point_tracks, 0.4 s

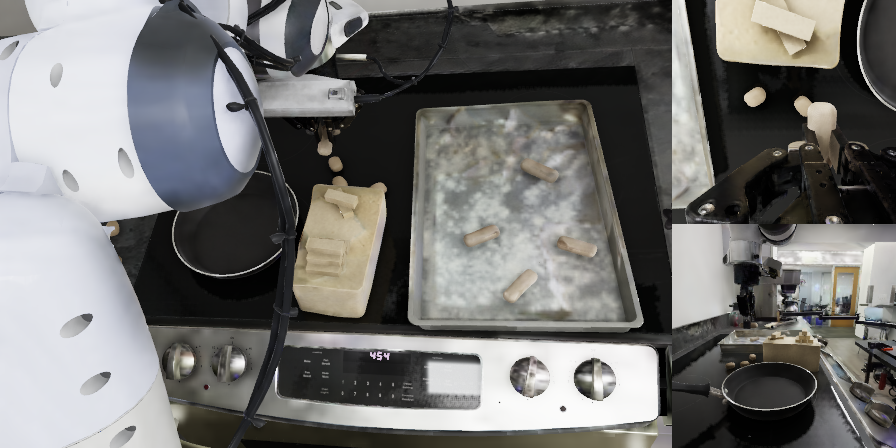R -15 -129 1013, 16 56 81, -98 -2 20, 15. Camera 872, -17 -58 -80
0: (310.9, 77.1, 0.915)
1: (337.7, 136.9, 1.009)
2: (314.5, 137.1, 1.016)

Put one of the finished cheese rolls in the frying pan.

0: (224.9, 105.5, 0.937)
1: (255.7, 162.4, 1.030)
2: (242.9, 162.6, 1.035)
